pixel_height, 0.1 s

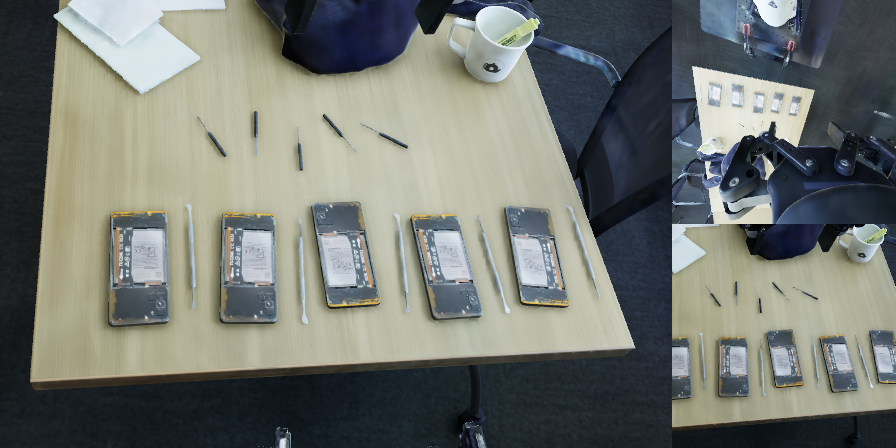R 79 330 377, -14 99 2, -94 -12 -32, 89. Camera 850, 16 82 55, 98 -19 0

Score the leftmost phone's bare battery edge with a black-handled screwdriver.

R350033503500500500496
